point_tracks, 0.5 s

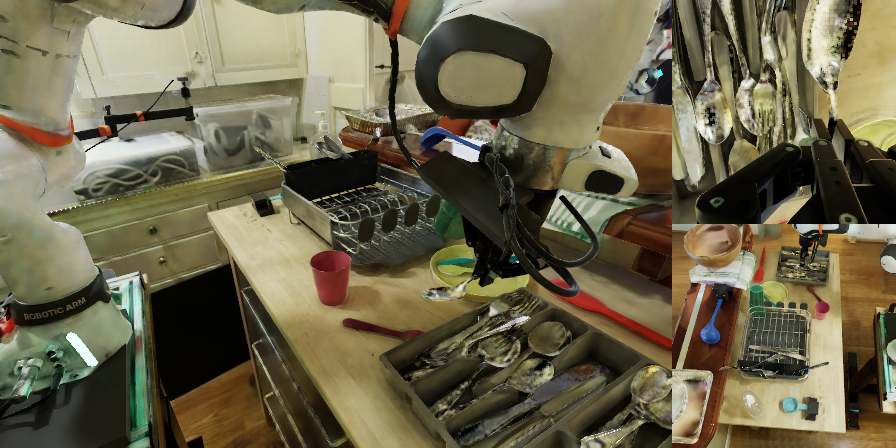R 206 70 484, -1 77 64, -40 -59 70, 7. Camera 428, -5 -90 -44
0: (513.1, 205.0, 0.408)
1: (490.8, 281.1, 0.475)
2: (477.2, 267.7, 0.494)

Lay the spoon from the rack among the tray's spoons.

0: (558.3, 269.6, 0.385)
1: (525.0, 340.7, 0.450)
2: (513.1, 328.6, 0.465)
